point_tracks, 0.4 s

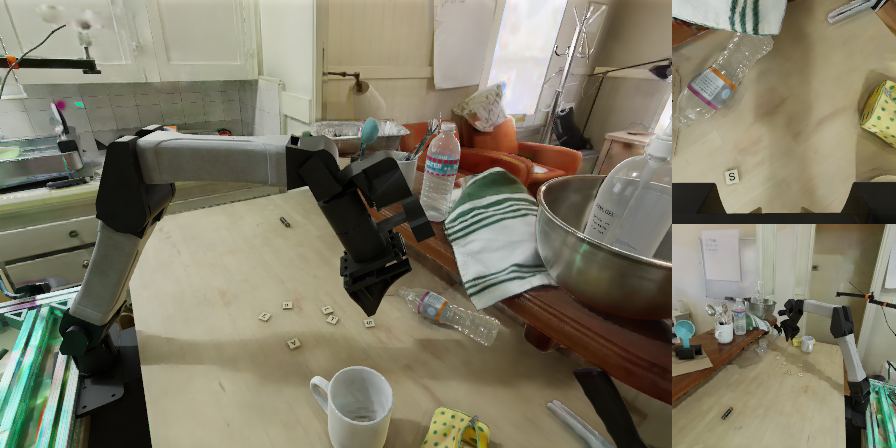R 52 128 554, 48 78 40, -2 46 -89, 34. Camera 488, 3 -88 -47
0: (332.5, 246.6, 0.506)
1: (366.9, 291.8, 0.578)
2: (369.0, 314.0, 0.530)

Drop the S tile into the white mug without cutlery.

0: (341.9, 257.6, 0.564)
1: (363.8, 295.2, 0.647)
2: (372.1, 314.5, 0.601)
